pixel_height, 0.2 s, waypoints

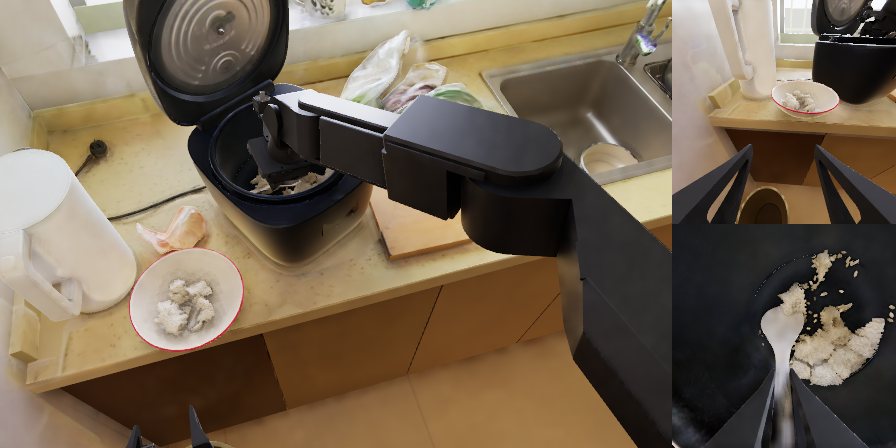R -98 630 511, -25 96 8, 86 19 47, 16. L -227 683 138, -33 24 91, 94 0 34, 70. Camera 773, 0 83 56, 100 0 0

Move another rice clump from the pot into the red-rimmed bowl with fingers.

R285180133507499504484 L165425089500500500501
